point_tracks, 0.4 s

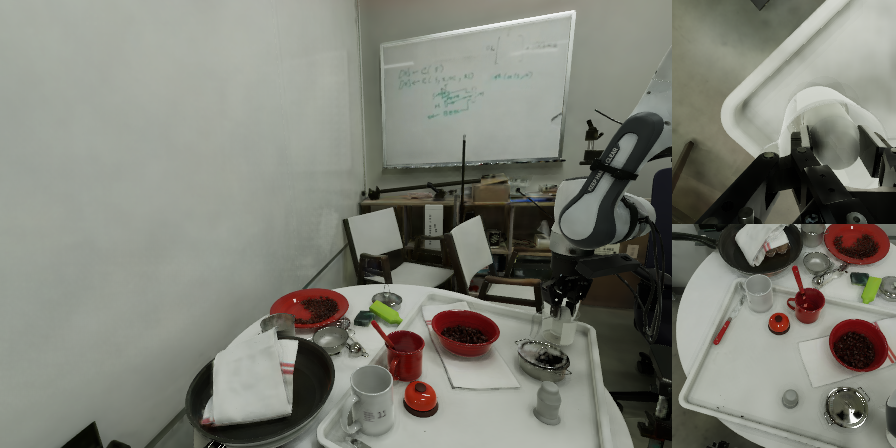R 571 225 820, 5 97 25, -97 10 -21, 36. Camera 546, -6 -97 -25
0: (568.2, 268.8, 0.790)
1: (571.3, 311.3, 0.826)
2: (552.9, 314.9, 0.814)

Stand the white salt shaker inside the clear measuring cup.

0: (563.5, 276.8, 0.805)
1: (561.7, 319.2, 0.837)
2: (555.1, 320.6, 0.833)
